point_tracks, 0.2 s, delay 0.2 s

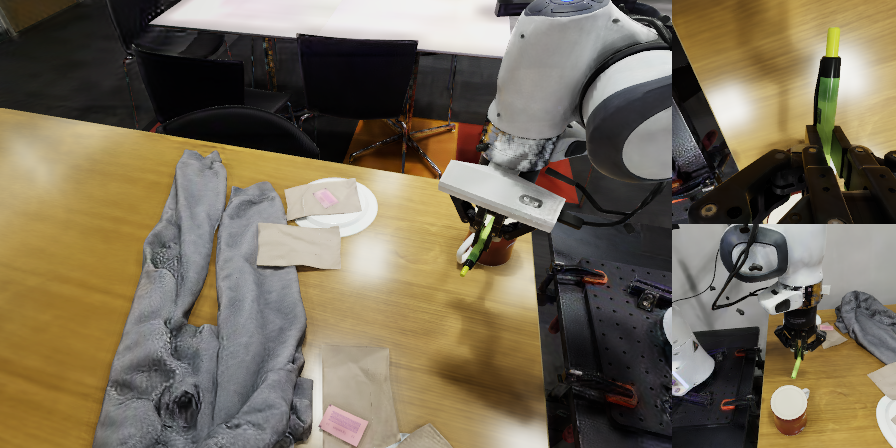R 229 25 631, 2 70 71, -83 -38 40, 14. Camera 605, 0 -70 -72
0: (503.7, 180.4, 0.546)
1: (493.5, 244.6, 0.624)
2: (472.2, 235.9, 0.638)

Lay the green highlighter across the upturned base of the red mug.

0: (527.2, 141.1, 0.561)
1: (508.7, 206.7, 0.643)
2: (496.0, 202.0, 0.651)
